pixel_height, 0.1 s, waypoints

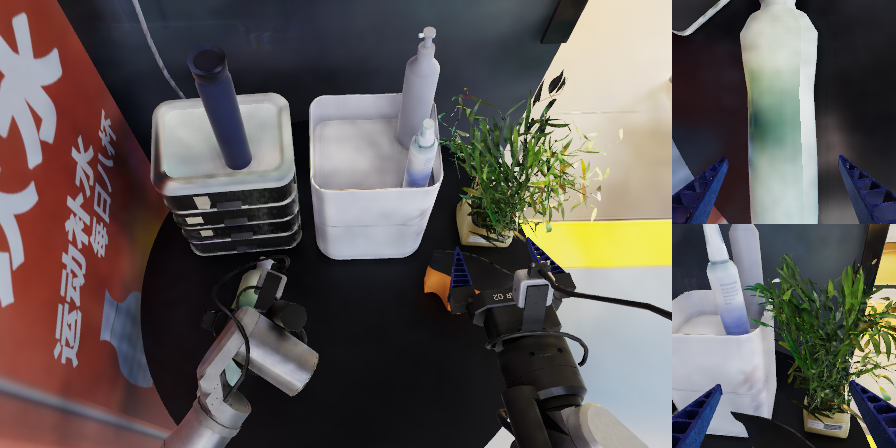R 226 761 283, -14 21 97, 99 0 14, 103. L -169 995 216, -25 91 33, 89 35 -29, 91. Camera 1059, 0 92 39, 100 0 0

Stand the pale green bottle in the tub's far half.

R494249298500500500501 L241326040492496504499
